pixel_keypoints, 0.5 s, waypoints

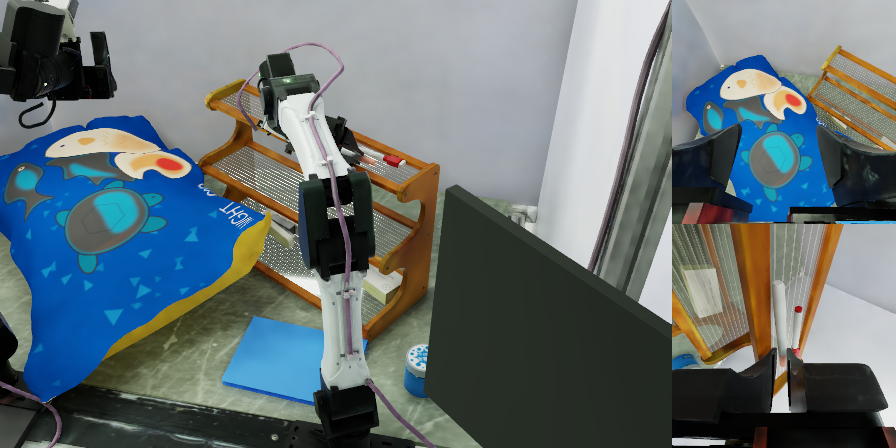R 29 -121 1332, 44 20 88, 38 -93 2, 10. L -410 -231 1234, 10 -34 94, 99 1 -10, 88. Camera 1030, 0 -79 -61

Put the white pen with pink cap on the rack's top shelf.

R489359503517397504521382503 L217308500282288500216289500
